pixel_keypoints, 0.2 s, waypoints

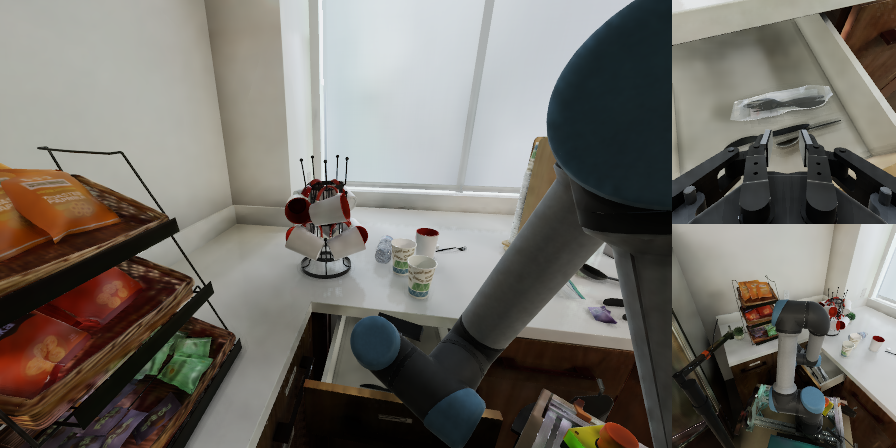R 150 345 625, 32 58 75, 86 15 -49, 29. Camera 504, 0 -94 -34

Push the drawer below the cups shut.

R585737272561741312590748333
